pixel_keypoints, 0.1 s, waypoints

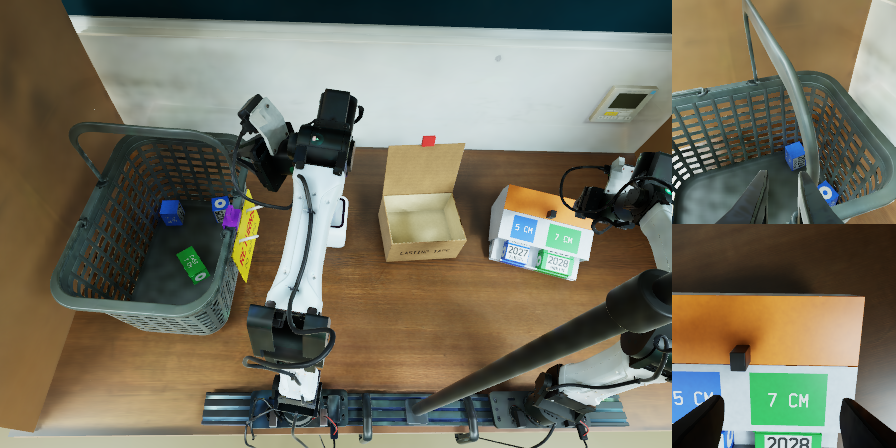R 580 -34 909, 11 -2 99, 96 24 -10, 60. L -165 -119 680, -90 -14 42, 36 -77 52, 16. Camera 940, 4 -54 -84

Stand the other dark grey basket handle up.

R785476499734470500773484499 L452417453401399473388430469
